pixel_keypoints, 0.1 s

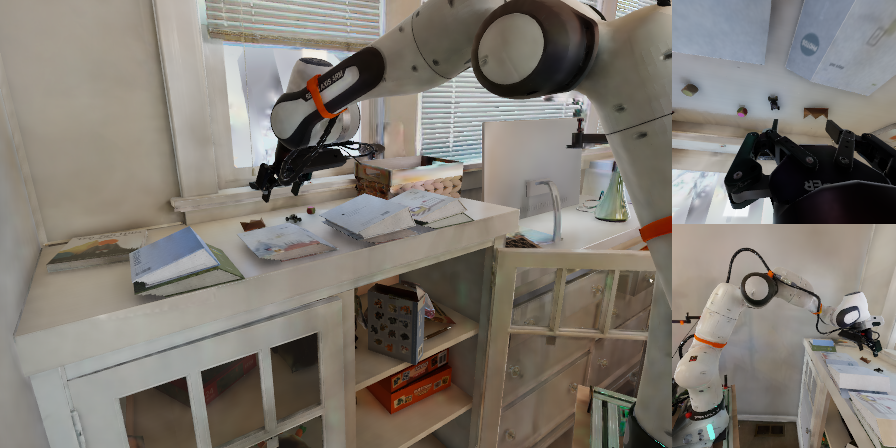R -140 -68 966, -29 74 61, -74 23 -63, 84. Camera 277, -3 -96 -27

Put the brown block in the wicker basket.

R434413489441467492403479483
